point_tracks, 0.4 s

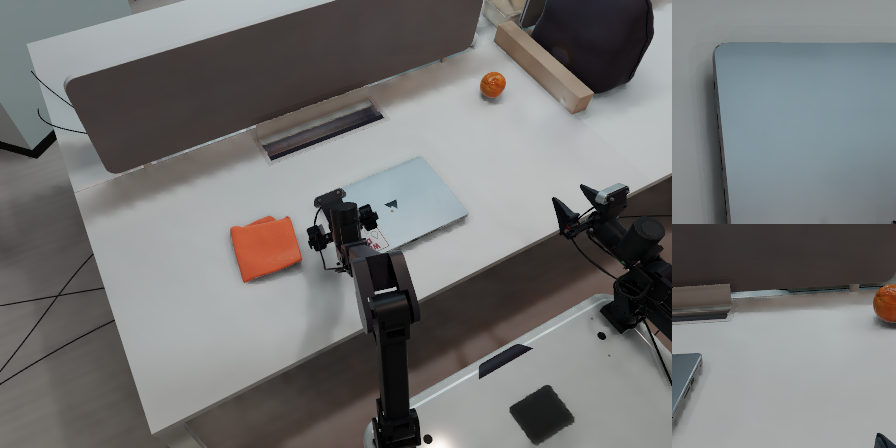R 532 -63 1200, -48 -71 52, 88 -34 34, 88. L 9 -8 1300, -12 -32 94, 93 -38 -1, 88. Camera 1115, 1 -58 -82
0: (610.8, 234.5, 1.139)
1: (553.6, 204.1, 1.182)
2: (588.3, 188.5, 1.219)
10: (346.0, 237.2, 1.187)
11: (360.0, 212.3, 1.300)
12: (319.0, 228.9, 1.301)

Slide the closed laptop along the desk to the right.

10: (345.8, 233.9, 1.193)
11: (361.4, 212.7, 1.308)
12: (320.6, 228.9, 1.310)
